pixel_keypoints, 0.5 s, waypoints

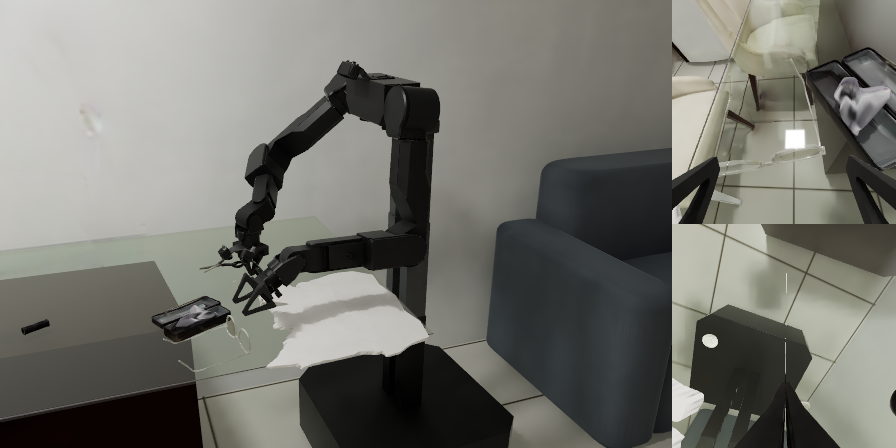R -254 144 1874, 1 94 35, -67 -25 70, 0. L -233 201 1539, -74 65 -19, -38 -18 91, 99. Base. Camera 805, 0 -94 -34

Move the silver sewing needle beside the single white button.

R412519500415576502413574498 B500500500
